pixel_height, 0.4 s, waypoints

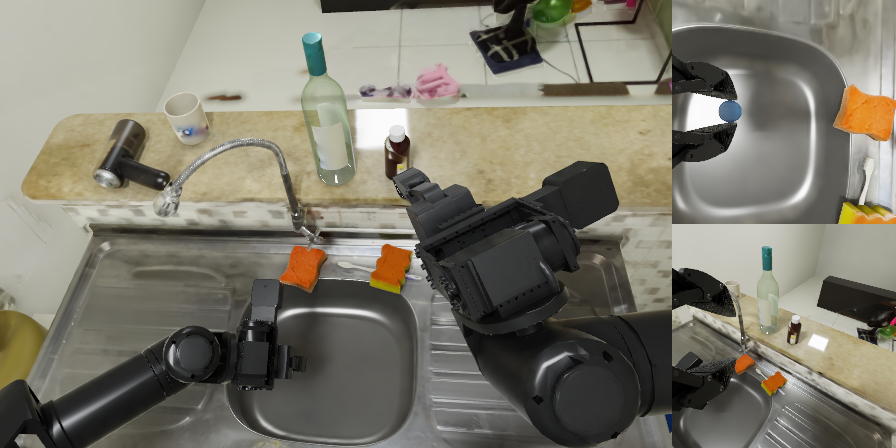R 40 501 390, -19 65 73, 35 74 -57, 55. L -200 947 381, 3 94 34, 99 0 -10, 30. Camera 1067, -9 80 60, 99 11 0

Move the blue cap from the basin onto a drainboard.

R413211566500500500501 L284357151501500500470
